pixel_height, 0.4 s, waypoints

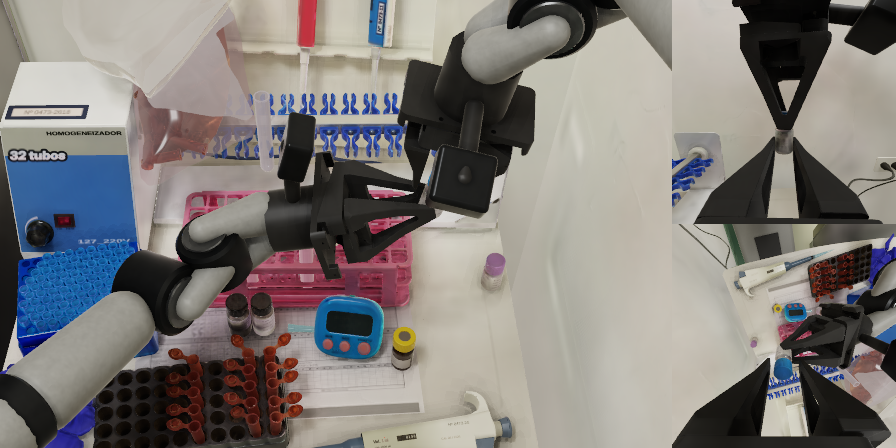R 88 534 484, -16 99 0, -97 -16 17, 35. L 75 569 487, 97 -22 -3, -4 -1 -100, 21. Camera 786, 0 78 63, 100 0 0

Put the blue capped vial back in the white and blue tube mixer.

R438189237499499499499 L420201220500500500491
